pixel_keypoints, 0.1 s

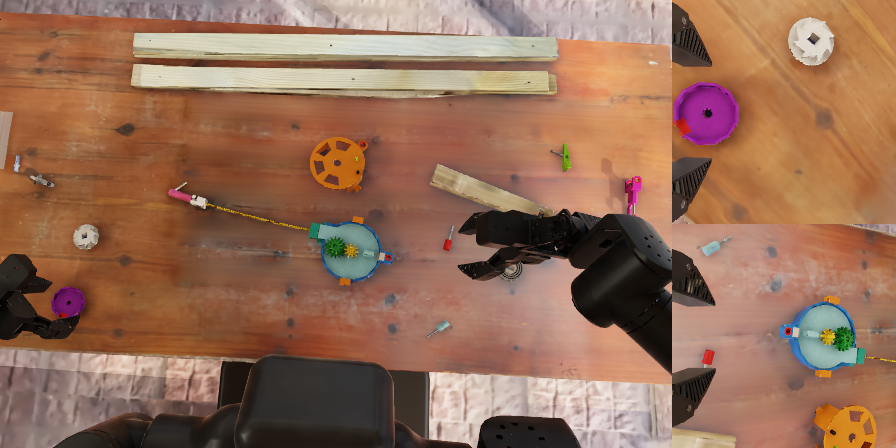R 238 47 1008, -42 17 89, 7 -97 22, 59. L -539 156 1086, 18 5 98, 69 71 -16, 85. Camera 1122, 0 -23 -97

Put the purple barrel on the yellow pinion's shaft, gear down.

R675523500629572499630505501 L189626513250647511216586512
